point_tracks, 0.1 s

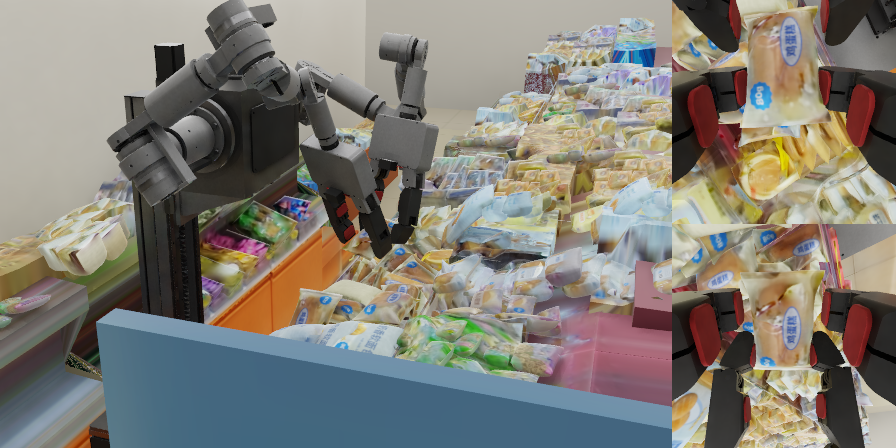R 69 43 1931, 28 76 59, -68 -28 68, 106. L 117 24 1971, -20 97 14, -61 -24 76, 76. Camera 880, 0 -94 -34
0: (351.0, 203.6, 1.861)
1: (383.1, 249.8, 1.888)
2: (346.6, 234.4, 1.974)
10: (393.4, 186.2, 1.954)
11: (370.8, 229.0, 2.007)
12: (396.2, 238.5, 1.934)

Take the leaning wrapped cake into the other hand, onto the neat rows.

0: (352.2, 207.3, 1.867)
1: (379.8, 251.4, 1.905)
2: (351.8, 239.5, 1.971)
10: (393.3, 186.1, 1.954)
11: (370.8, 228.9, 2.007)
12: (395.8, 238.3, 1.934)
